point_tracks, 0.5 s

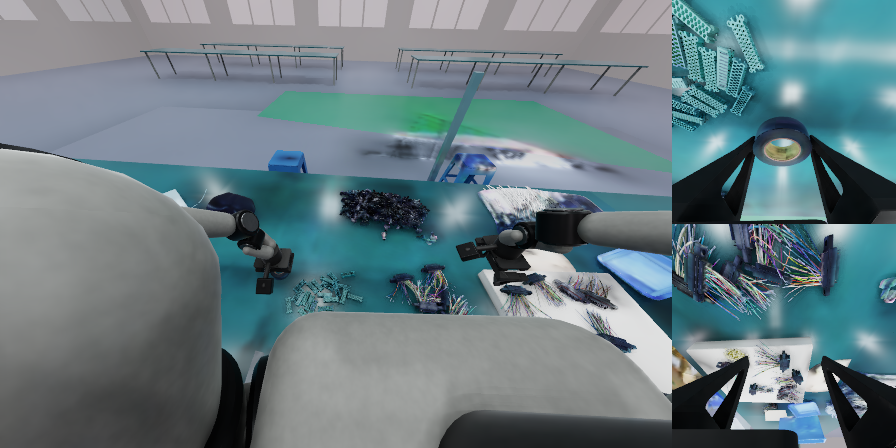R 448 130 547, 16 68 71, 8 -73 68, 89. L -191 156 640, 0 61 79, -100 -2 2, 63. Base. Camera 650, 1 -69 -73
0: (510.7, 243.5, 0.461)
1: (499.7, 286.4, 0.510)
2: (481.7, 253.0, 0.584)
10: (269.9, 252.5, 0.546)
11: (267.7, 269.6, 0.641)
12: (292.0, 270.3, 0.639)
base: (0.000, 0.000, 0.000)

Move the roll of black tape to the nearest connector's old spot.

0: (511.0, 244.2, 0.461)
1: (500.1, 287.6, 0.508)
2: (482.0, 253.7, 0.583)
10: (224.3, 259.0, 0.524)
11: (235.0, 275.4, 0.620)
12: (247.9, 275.8, 0.619)
